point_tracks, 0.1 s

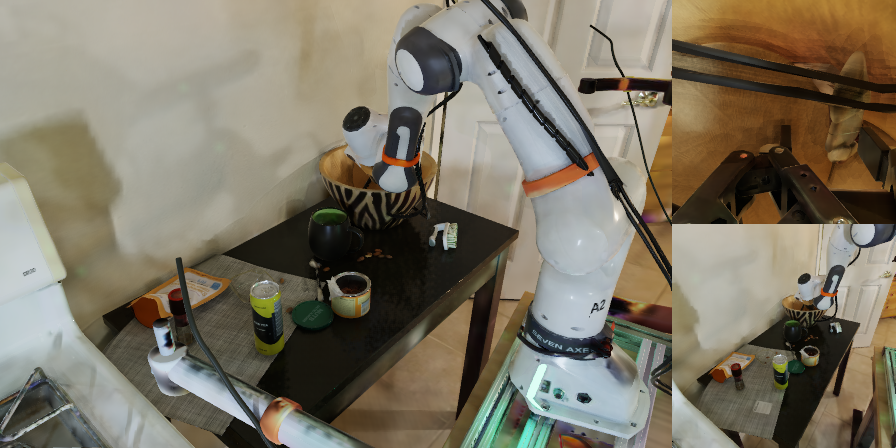R 162 -78 1505, 35 44 83, 3 88 -48, 53. Camera 778, -1 -86 -52
0: (383.7, 171.9, 1.406)
1: (394.9, 183.7, 1.523)
2: (397.0, 206.7, 1.488)

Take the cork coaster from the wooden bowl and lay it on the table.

0: (382.7, 166.4, 1.392)
1: (393.9, 178.5, 1.509)
2: (396.0, 201.8, 1.474)
